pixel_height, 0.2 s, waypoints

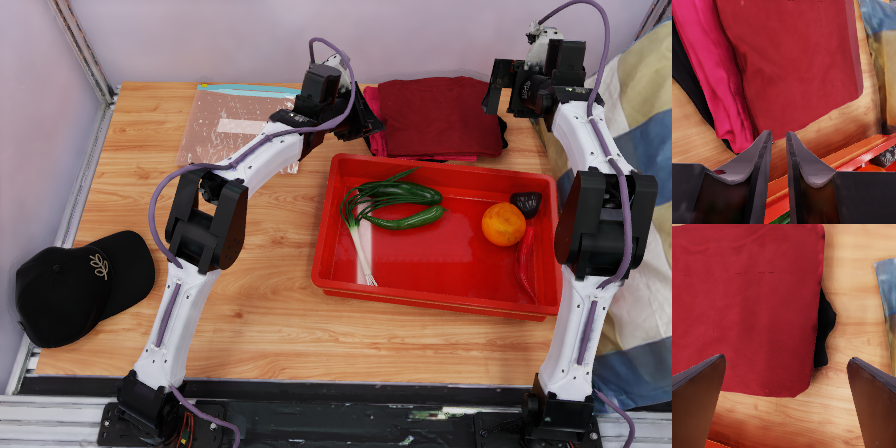R 332 825 770, -16 60 79, 98 17 8, 89. L 72 856 742, 63 48 61, 71 -67 -20, 11. Camera 963, -1 86 51, 100 1 0

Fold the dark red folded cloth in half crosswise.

R511093145507503499500 L387115122506501491499
